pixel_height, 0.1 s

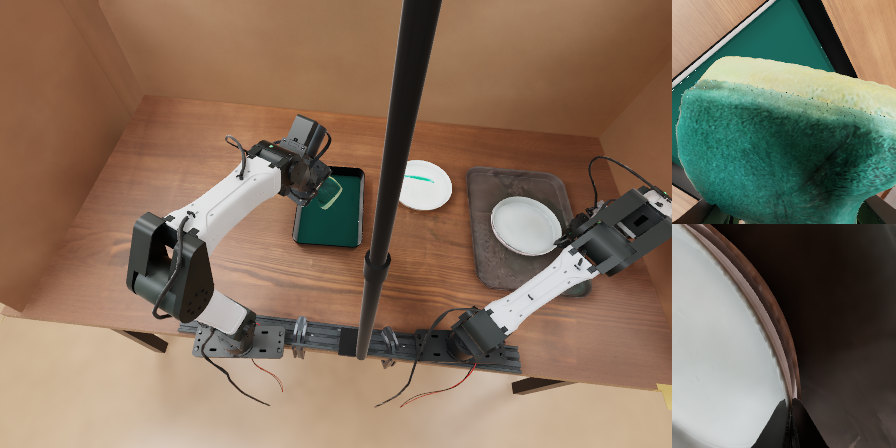R 616 829 449, -32 92 24, 70 40 -59, 2. L -35 672 514, 20 85 48, 58 -50 64, 49. Camera 870, 2 86 52, 100 -2 0

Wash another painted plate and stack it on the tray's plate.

R558243039500500501498 L314184198500500500496
